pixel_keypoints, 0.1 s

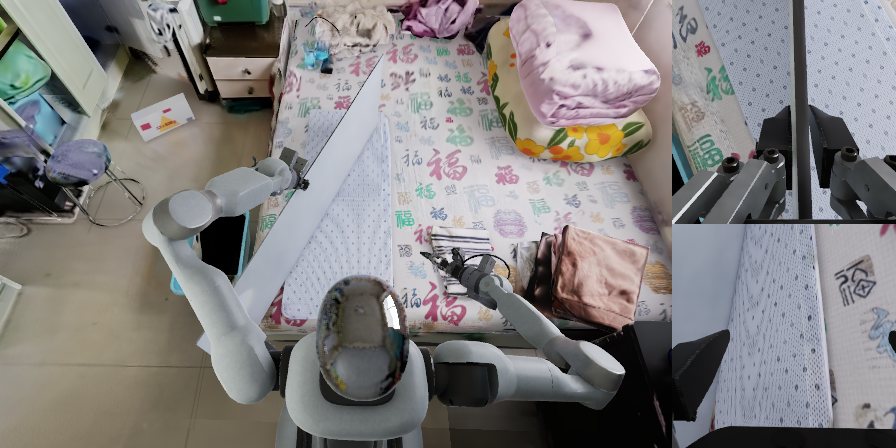R 341 127 1402, -54 -26 80, 66 46 59, 98. L -107 -143 1344, 26 -1 96, 89 38 -24, 14. Camera 1620, -1 -49 -87

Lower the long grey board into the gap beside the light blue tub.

R615568500583542502597559498 L461430507478437506469432506
